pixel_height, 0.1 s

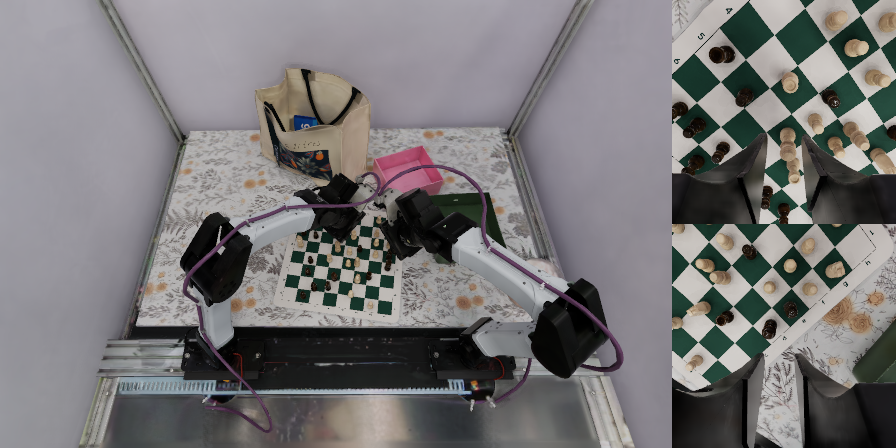R 136 832 419, -35 83 44, 78 -1 62, 27. L 1 888 494, 36 86 36, 69 2 -73, 28. Camera 964, -2 86 50, 100 2 0

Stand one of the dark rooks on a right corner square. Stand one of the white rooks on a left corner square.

R383252134506451506501 L354223075515512482501
